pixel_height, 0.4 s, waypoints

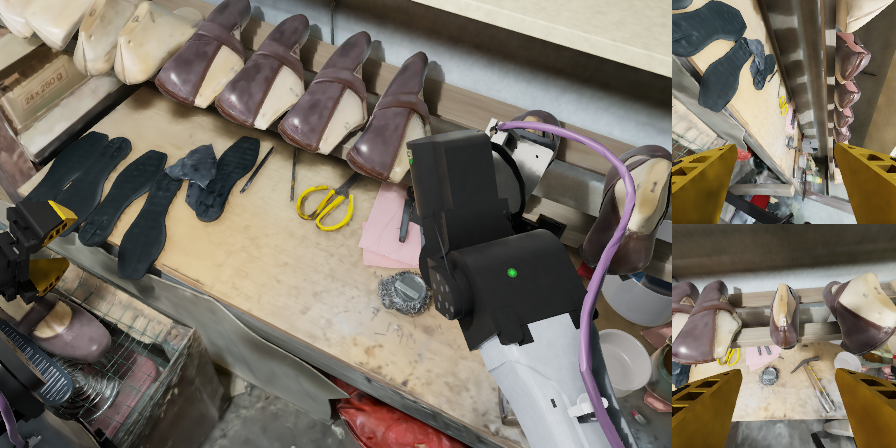R 170 461 369, 41 54 74, 86 4 -50, 88. L -370 615 432, 60 37 71, 40 -91 13, 92. Camera 814, 0 80 60, 100 -1 0

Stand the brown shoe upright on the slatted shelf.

R490213348498500499501 L063242199500500500501
